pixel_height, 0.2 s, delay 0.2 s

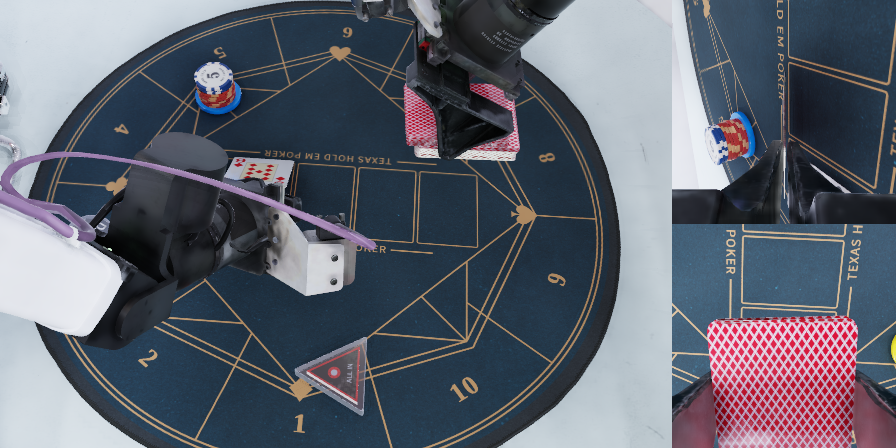R 92 589 512, -56 83 -1, 2 2 100, 63. L -75 675 494, 51 51 69, -5 82 -57, 0. Camera 731, 0 83 56, 100 0 0

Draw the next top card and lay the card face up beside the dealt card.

R444115141500500500493 L257194054500500500545
